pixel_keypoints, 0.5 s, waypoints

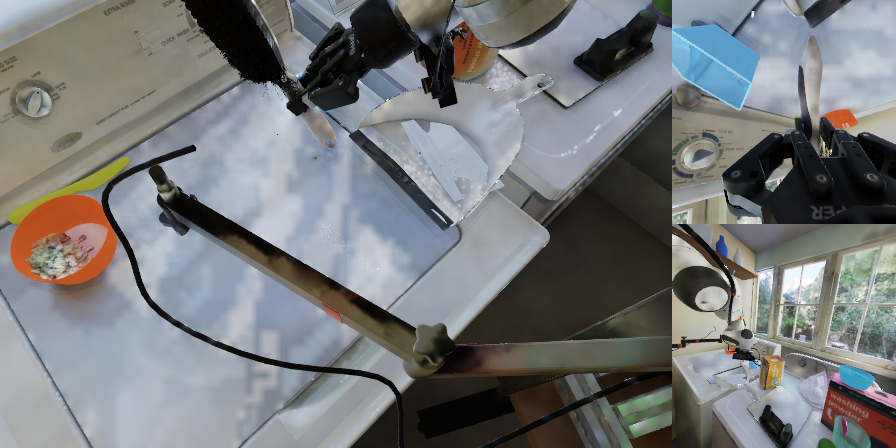R -49 -164 560, -75 41 51, 4 81 -58, 23. Camera 533, 0 -46 -89

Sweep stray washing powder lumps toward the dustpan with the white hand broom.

R536240516464315500463329524
